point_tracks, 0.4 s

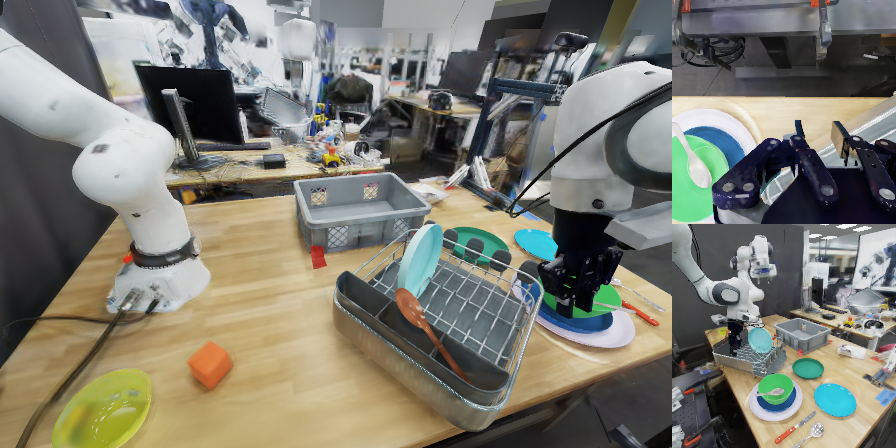R 390 135 439, 14 95 27, -96 20 -20, 34. Camera 527, 3 -84 -55
0: (583.4, 237.6, 0.406)
1: (588.1, 302.4, 0.445)
2: (562.0, 311.0, 0.434)

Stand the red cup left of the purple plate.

0: (596.1, 256.0, 0.349)
1: (596.5, 326.9, 0.391)
2: (564.9, 335.6, 0.384)
